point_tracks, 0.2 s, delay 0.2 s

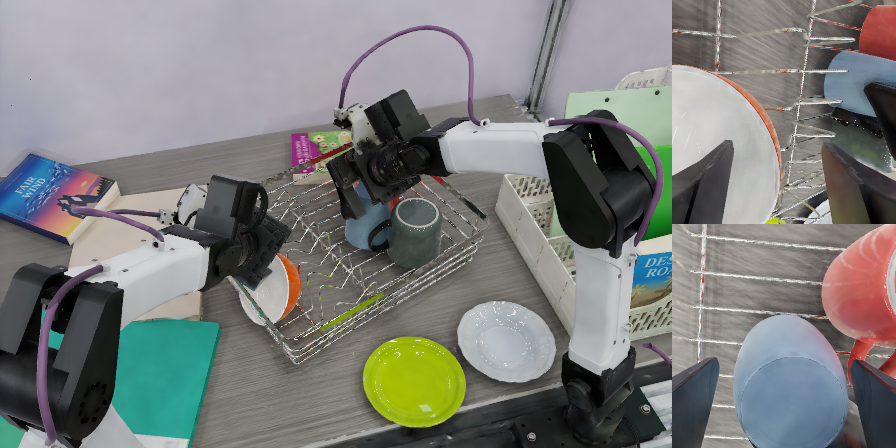R 48 -43 1126, -44 13 89, 76 -47 45, 83. L -96 42 1016, 11 -6 99, 53 -84 -11, 54. Camera 890, 0 -69 -72
0: (402.7, 185.5, 1.020)
1: (341.7, 212.5, 1.103)
2: (386.9, 185.1, 1.149)
10: (254.5, 260.8, 0.897)
11: (285.4, 231.0, 1.012)
12: (260.1, 271.9, 1.020)

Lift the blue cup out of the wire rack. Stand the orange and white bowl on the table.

0: (403.1, 184.9, 1.019)
1: (342.2, 211.8, 1.103)
2: (387.3, 184.7, 1.148)
10: (254.6, 260.4, 0.897)
11: (285.5, 230.5, 1.012)
12: (260.2, 271.6, 1.020)
